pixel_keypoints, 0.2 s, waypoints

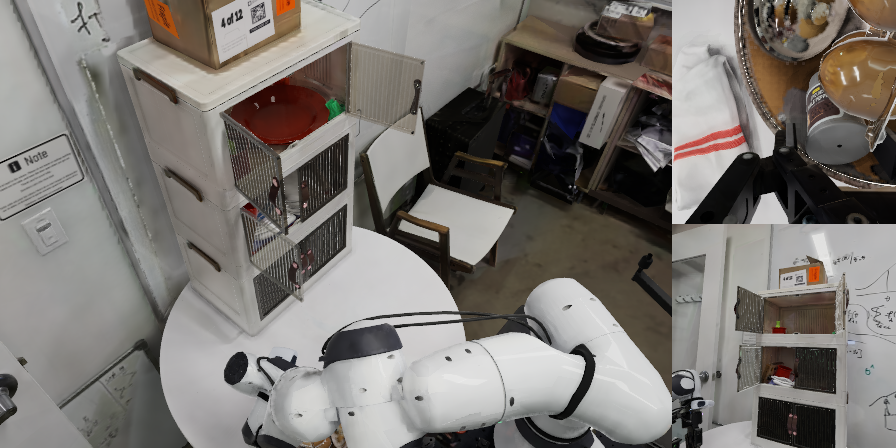R -66 456 1334, 43 45 78, -78 62 8, 56. Camera 1357, 0 -69 -72

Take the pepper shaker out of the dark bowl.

R451749500485750500465774500
